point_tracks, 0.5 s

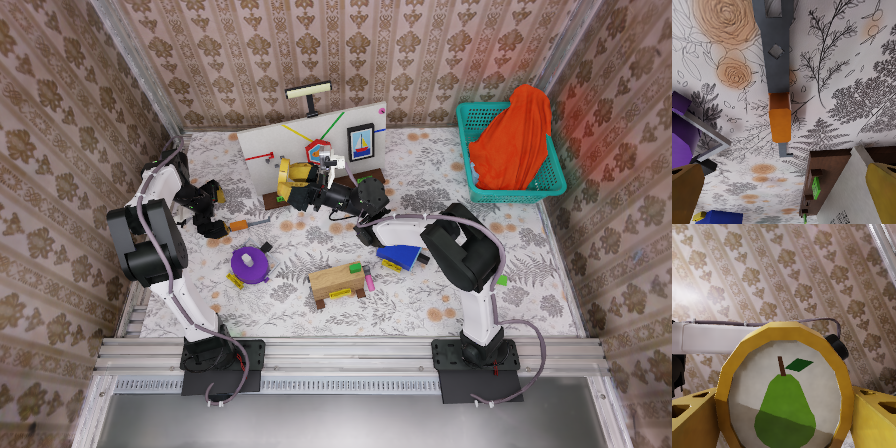R -109 -98 802, -93 -31 -18, 3 -56 83, 66. L -311 -24 1021, 37 34 87, -25 -86 44, 92. Camera 949, -3 -49 -87
0: (337.3, 196.8, 0.823)
1: (282.8, 188.4, 0.766)
2: (288.4, 170.0, 0.838)
10: (192.9, 198.2, 0.917)
11: (221.1, 198.4, 1.046)
12: (225.7, 233.3, 0.997)

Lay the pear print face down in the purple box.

0: (314.7, 188.7, 0.874)
1: (263.5, 183.3, 0.811)
2: (264.5, 172.0, 0.878)
10: (184.5, 196.0, 0.881)
11: (221.0, 188.1, 1.000)
12: (223.0, 227.7, 0.967)
